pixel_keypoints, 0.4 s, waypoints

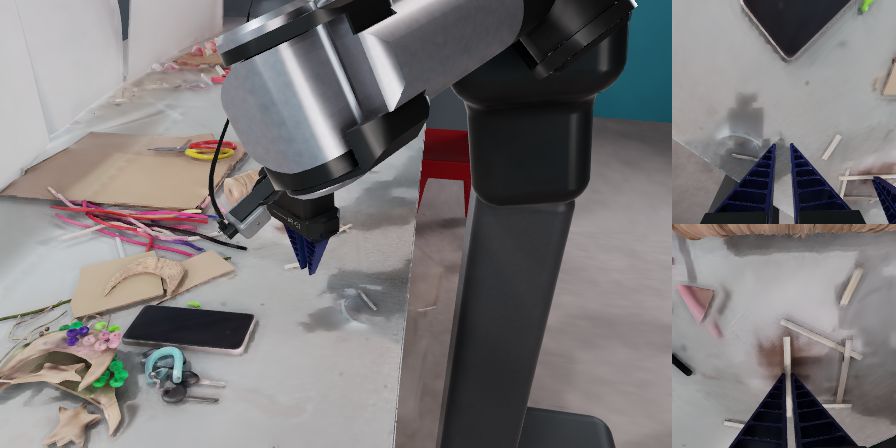R -63 -3 1012, 0 87 50, 78 -31 55, 8. L -41 60 821, -1 87 50, -65 -38 66, 17. Camera 520, 0 -87 -50

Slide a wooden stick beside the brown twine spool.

R463400497455501495473491500 L469450500462553502480572498
